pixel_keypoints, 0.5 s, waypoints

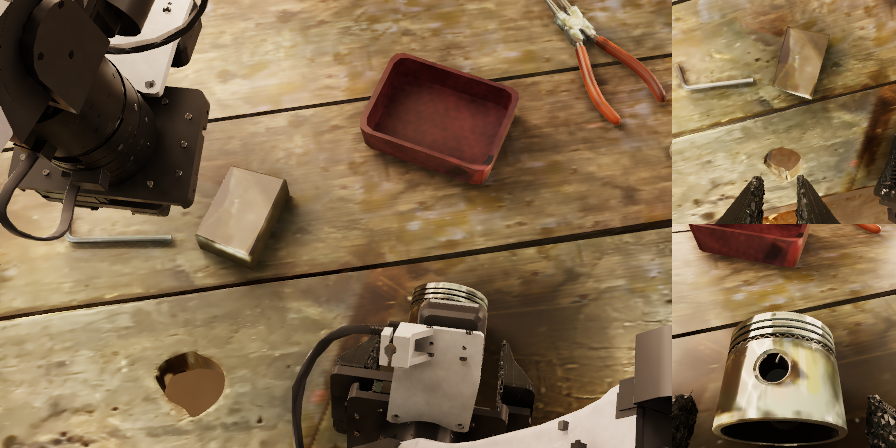R 75 91 769, 21 -58 79, 98 12 -17, 86. L -115 -26 672, 11 24 96, 98 11 -14, 19. Camera 761, -8 -43 -90

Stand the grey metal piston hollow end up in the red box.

R581871500530674500682706500 L253338496352435497286425498
